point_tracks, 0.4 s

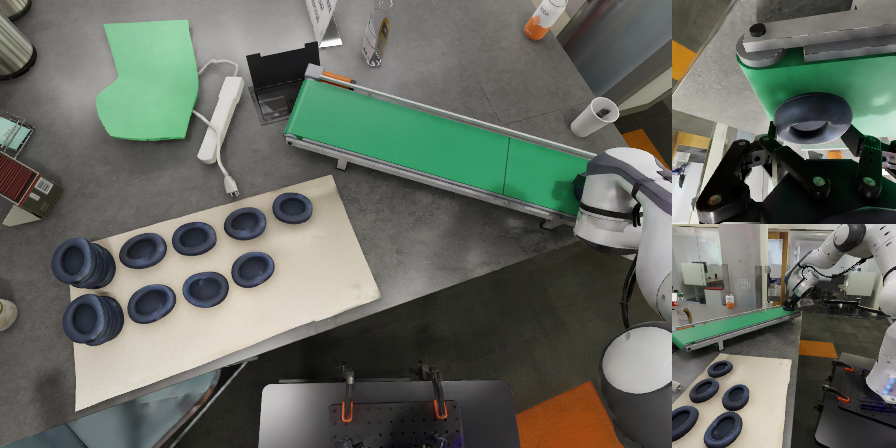R 638 -93 855, 21 -33 92, -91 -42 5, 77. Camera 818, 9 -32 -94
0: (620.0, 199.4, 0.744)
1: (612.0, 194.5, 0.852)
2: (574.8, 178.4, 0.857)

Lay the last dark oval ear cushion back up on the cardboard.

0: (641.8, 184.8, 0.681)
1: (615.2, 186.3, 0.797)
2: (591.5, 176.7, 0.800)
